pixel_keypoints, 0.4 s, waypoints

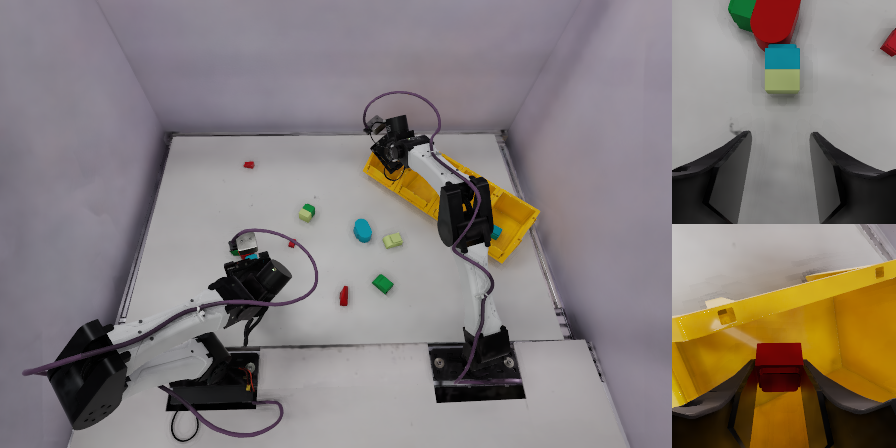R 179 -196 1152, -10 -17 98, 76 -65 -3, 31. L -204 137 929, -25 -30 92, 94 -28 17, 49. Camera 931, 1 -51 -86

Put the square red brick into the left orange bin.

R568406500555409499559403500 L422605541434565535405579535
